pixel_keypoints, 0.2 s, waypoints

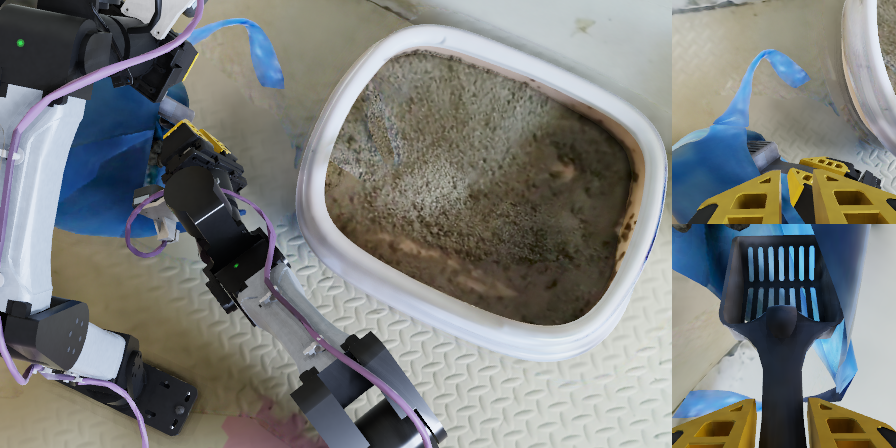R -182 -114 1055, -30 -76 57, -58 -32 -74, 21. L -174 -189 903, 33 -17 93, 78 60 -16, 11. Camera 1136, 0 -26 -97

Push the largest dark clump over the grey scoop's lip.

R375475507360377501348368517 L276235500352255499329227500
